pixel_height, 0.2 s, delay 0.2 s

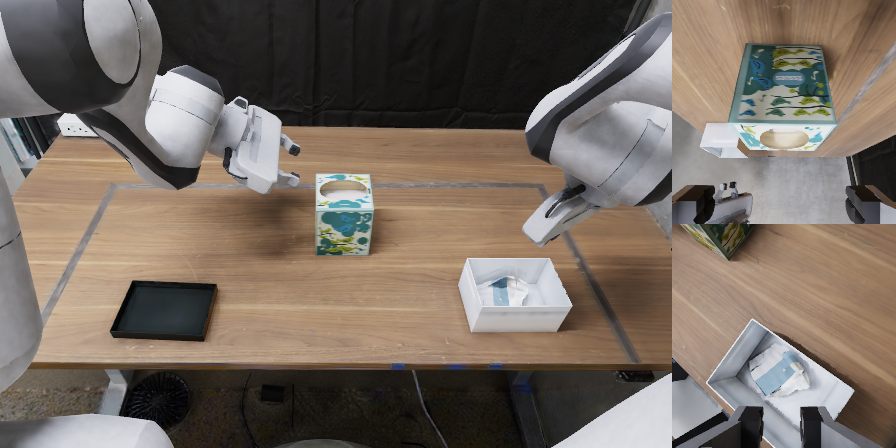R 365 538 539, -23 97 3, 79 17 60, 22. L -66 519 698, 86 50 4, -4 1 100, 77. Camera 715, 2 69 72, 100 -3 0

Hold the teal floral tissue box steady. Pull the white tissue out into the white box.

R549238175496501499502 L293164196500500500501
